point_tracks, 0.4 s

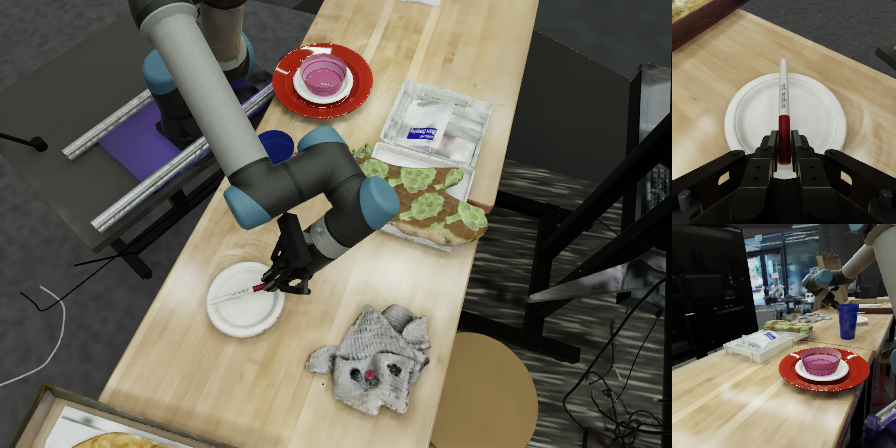R -124 109 877, -68 52 52, -31 -84 43, 12. Camera 900, 0 -46 -89
0: (312.4, 250.3, 0.815)
1: (273.8, 288.2, 0.870)
2: (269.7, 273.4, 0.884)

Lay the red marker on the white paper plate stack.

0: (312.2, 256.1, 0.836)
1: (273.7, 289.9, 0.894)
2: (271.1, 280.6, 0.903)
